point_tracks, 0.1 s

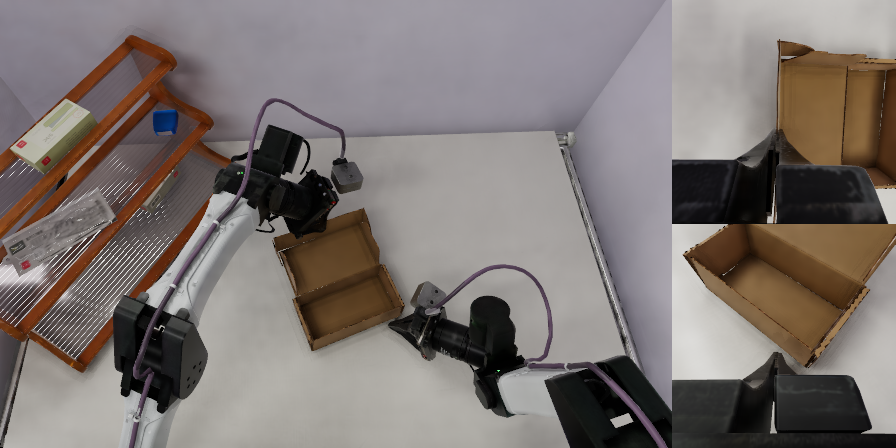R 107 185 904, -84 -24 48, 46 -77 43, 0. L -25 2 913, 63 17 76, 38 78 -50, 2. Camera 918, 1 -46 -89
0: (457.7, 348.9, 0.847)
1: (392.2, 329.9, 0.900)
2: (396.8, 320.5, 0.909)
10: (275.3, 212.5, 0.822)
11: (324.4, 229.6, 0.908)
12: (320.1, 220.5, 0.919)

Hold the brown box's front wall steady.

0: (455.2, 346.0, 0.852)
1: (390.5, 327.8, 0.907)
2: (395.0, 318.4, 0.915)
10: (277.7, 215.6, 0.799)
11: (325.7, 226.8, 0.891)
12: (321.5, 217.6, 0.898)
